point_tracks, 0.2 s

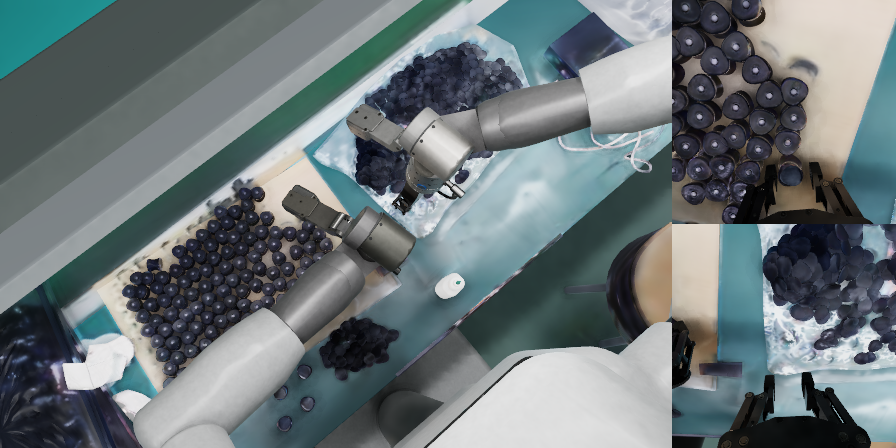R 124 -42 1002, 1 21 98, 66 -73 16, 26. L 12 51 1046, -17 10 98, 59 -79 18, 32. Camera 1054, 0 -22 -98
0: (422.2, 176.6, 0.885)
1: (403.3, 208.2, 0.999)
2: (421.6, 187.6, 1.006)
10: (357.3, 249.5, 0.928)
11: (351.7, 241.7, 1.051)
12: (333.8, 266.2, 1.041)

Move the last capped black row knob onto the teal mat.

0: (422.2, 176.6, 0.885)
1: (403.4, 208.2, 0.999)
2: (421.5, 187.6, 1.006)
10: (356.7, 250.4, 0.932)
11: (348.1, 246.2, 1.053)
12: (336.1, 262.5, 1.047)
